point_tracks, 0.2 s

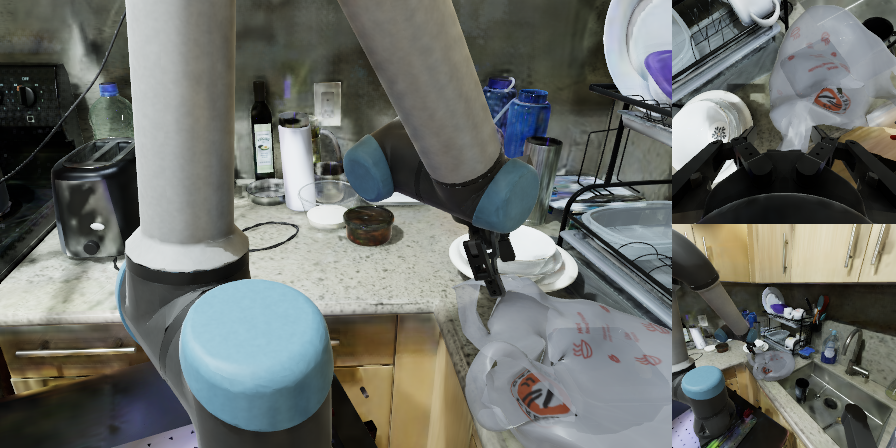R 246 74 748, 42 85 32, -42 50 -76, 85. Camera 511, 0 -90 -44
0: (476.2, 203.8, 0.709)
1: (508.7, 254.6, 0.788)
2: (496.7, 295.4, 0.708)

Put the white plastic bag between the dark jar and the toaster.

0: (478.8, 210.5, 0.713)
1: (510.6, 260.4, 0.792)
2: (499.0, 301.6, 0.712)
